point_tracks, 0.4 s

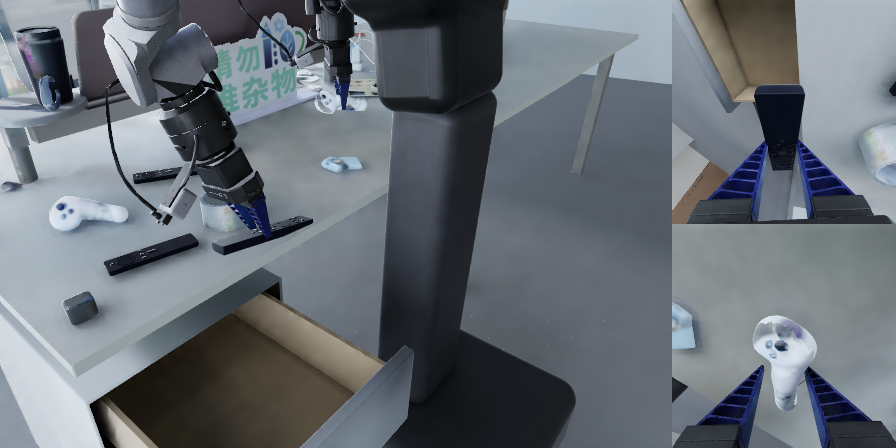R 13 -306 1311, 0 86 51, -17 -50 85, 53. L -122 11 828, 34 81 48, -64 -17 75, 38. Camera 754, 0 -86 -51
0: (341.0, 54.1, 1.250)
1: (343.6, 107.3, 1.281)
2: (338.4, 98.6, 1.342)
10: (226.4, 165.7, 0.770)
11: (249.9, 227.7, 0.849)
12: (269.2, 234.3, 0.806)

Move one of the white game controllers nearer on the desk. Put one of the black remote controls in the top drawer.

0: (327.5, 56.8, 1.224)
1: (329.1, 108.5, 1.272)
2: (327.0, 104.5, 1.299)
10: (221.6, 193.8, 0.726)
11: (250.6, 260.4, 0.790)
12: (258.3, 263.0, 0.776)
